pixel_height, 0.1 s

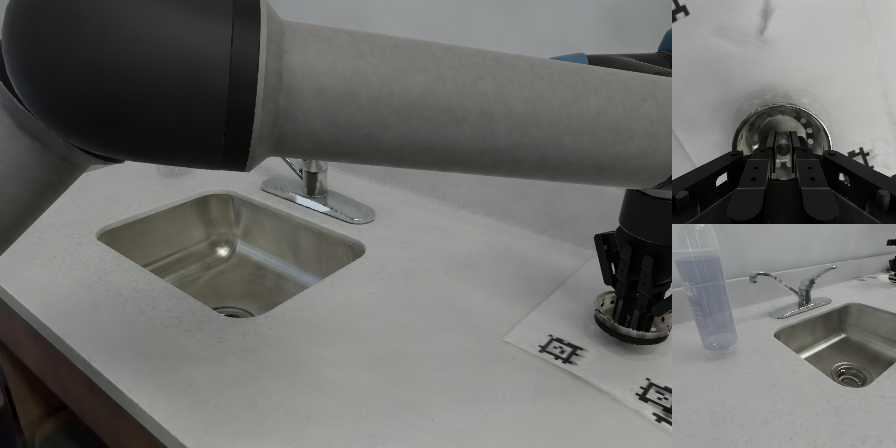R 329 367 520, -1 100 0, 38 0 -92, 12. Camera 404, 0 44 90, 100 0 0

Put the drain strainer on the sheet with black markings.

R631322030500500500488
